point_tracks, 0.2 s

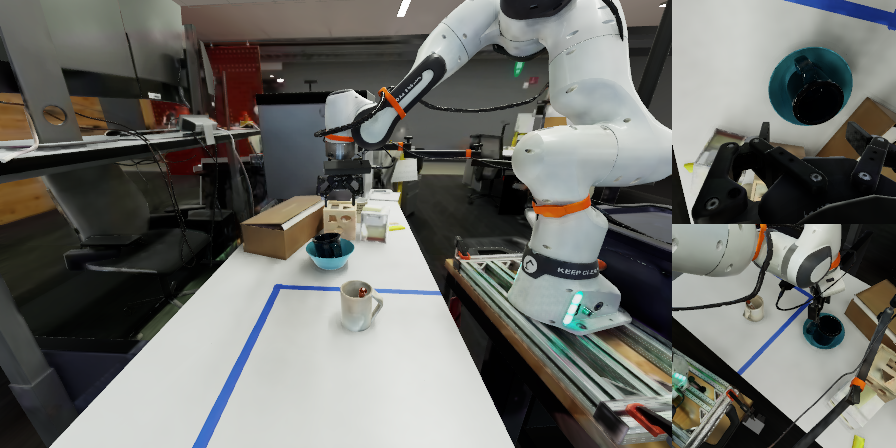R 12 -60 898, 0 86 51, -100 5 -8, 88. Camera 496, -1 -93 -36
0: (340.1, 171.9, 0.836)
1: (355.7, 205.5, 0.902)
2: (323.5, 206.8, 0.893)

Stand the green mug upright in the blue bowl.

0: (340.4, 172.0, 0.837)
1: (356.1, 205.9, 0.901)
2: (323.8, 207.1, 0.892)
